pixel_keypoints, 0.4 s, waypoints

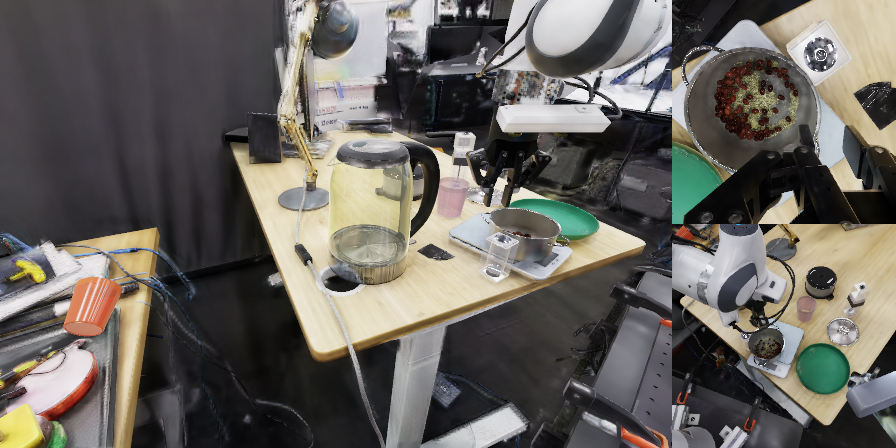R 295 -45 596, 2 87 49, -100 -2 7, 30. Camera 388, -1 -87 -49

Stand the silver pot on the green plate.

R669409535668501532639500532
